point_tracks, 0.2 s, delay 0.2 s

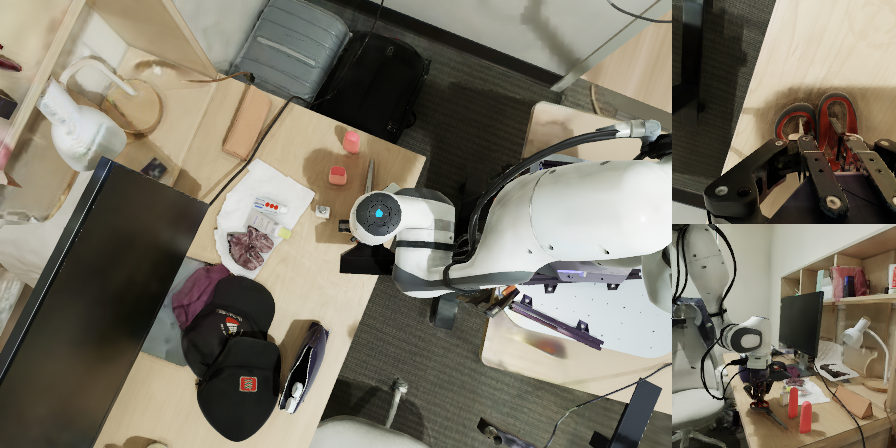R 73 14 980, 2 9 100, -100 -4 2, 20. Camera 1006, 0 -8 -100
0: (369.6, 225.5, 0.860)
1: (374.7, 230.1, 0.979)
2: (358.2, 229.4, 0.980)

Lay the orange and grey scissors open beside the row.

0: (368.5, 225.6, 0.873)
1: (368.9, 229.9, 0.993)
2: (360.7, 229.5, 0.993)
